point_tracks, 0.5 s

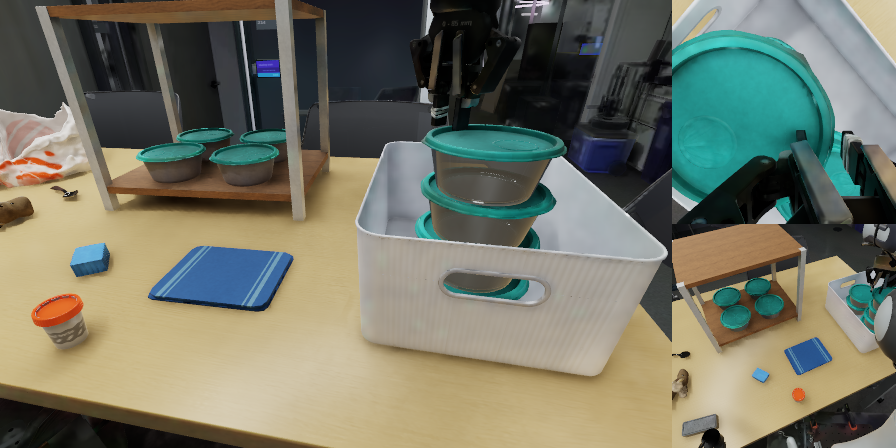R 141 -131 444, 1 90 44, -55 -36 75, 30. Camera 338, -2 -89 -46
0: (464.5, 4.7, 0.391)
1: (466.6, 120.8, 0.425)
2: (434.5, 115.0, 0.463)

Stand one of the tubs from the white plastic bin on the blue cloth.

0: (456.2, 19.7, 0.397)
1: (460.2, 132.9, 0.432)
2: (429.2, 126.1, 0.470)
